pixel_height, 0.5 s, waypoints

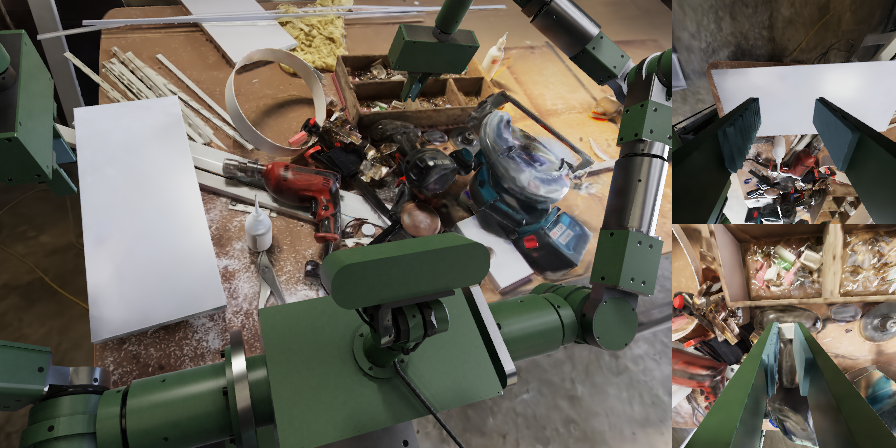R 246 580 685, -8 100 6, 98 7 18, 13. L -295 468 327, 0 100 1, -30 -1 95, 47. Base. Head 0 48. Camera 735, 12 85 51, 99 -14 0

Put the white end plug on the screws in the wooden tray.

R451089116495508492487 L063171267500500500499 B500500500
